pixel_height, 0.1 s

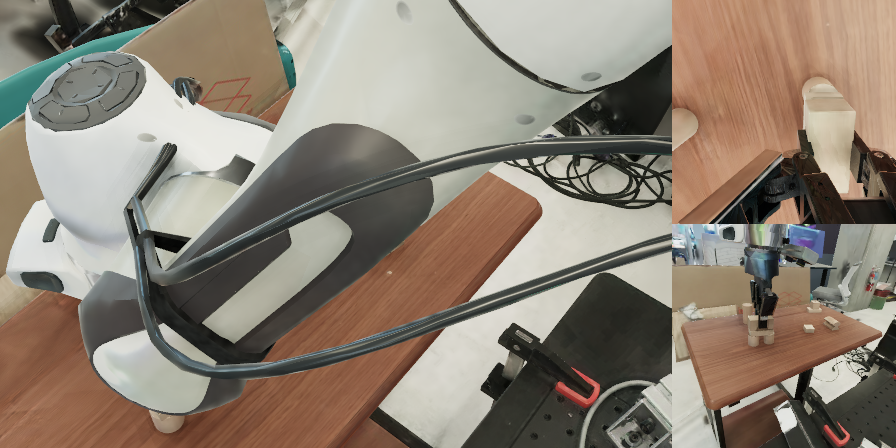R -143 681 358, 0 100 0, 62 0 -79, 30. Camera 749, 0 79 61, 100 0 0

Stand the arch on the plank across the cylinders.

R178373068500500500470
